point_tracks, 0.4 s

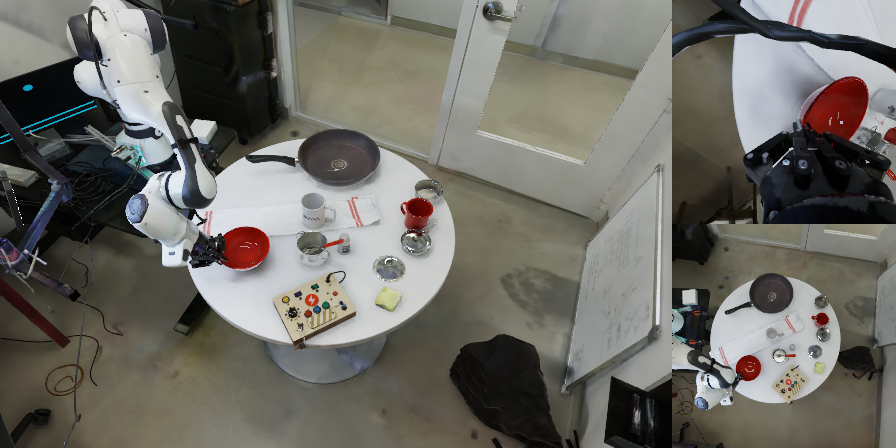R -340 110 1235, 36 44 82, 72 -69 5, 4. Camera 1061, 0 -65 -76
0: (197.2, 244.8, 1.136)
1: (219.8, 263.4, 1.234)
2: (225.6, 257.9, 1.235)

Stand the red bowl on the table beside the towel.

0: (197.0, 246.7, 1.147)
1: (220.0, 265.1, 1.244)
2: (224.8, 260.4, 1.246)
